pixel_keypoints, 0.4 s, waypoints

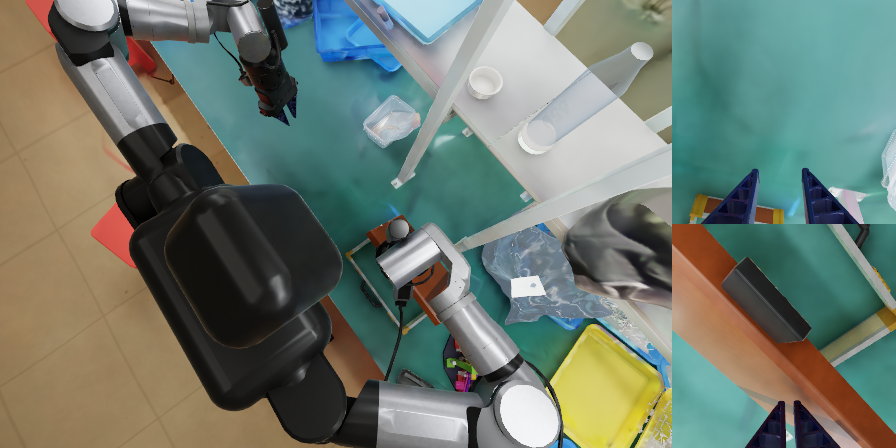R 163 79 833, 10 16 98, -99 -5 11, 8. L -131 -300 897, 14 32 94, 58 -79 19, 29. Camera 1044, 0 -23 -97

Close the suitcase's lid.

R559547515561552513549551514 L441298500461332501448355499
